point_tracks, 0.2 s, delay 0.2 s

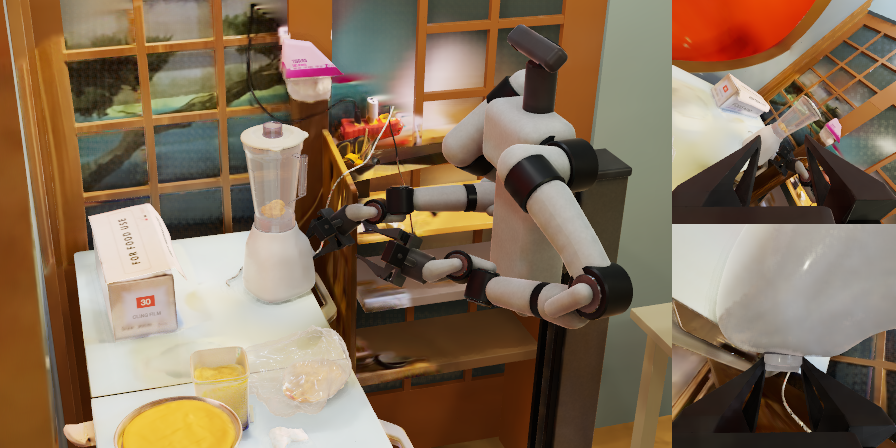R -60 58 2454, -73 59 34, -57 -80 16, 42. L 61 38 2041, -85 -37 38, 41 -91 3, 55. Camera 1203, 0 -90 -44
0: (347.9, 218.3, 2.413)
1: (317.6, 259.3, 2.449)
2: (302.6, 238.0, 2.459)
10: (421.9, 267.6, 1.996)
11: (375.5, 226.3, 2.043)
12: (359.7, 261.2, 2.040)

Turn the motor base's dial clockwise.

0: (348.5, 218.3, 2.412)
1: (320.5, 262.9, 2.446)
2: (300.4, 234.1, 2.459)
10: (422.3, 268.8, 1.997)
11: (375.6, 227.9, 2.044)
12: (360.0, 263.1, 2.041)
